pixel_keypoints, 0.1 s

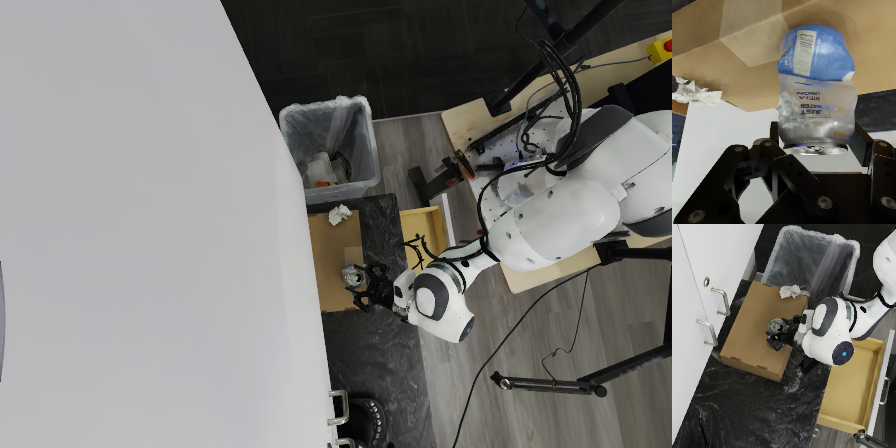R 50 156 967, -71 -23 66, -36 93 -6, 65. Camera 1367, 0 -8 -100

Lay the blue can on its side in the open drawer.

R547605507519564507510600506
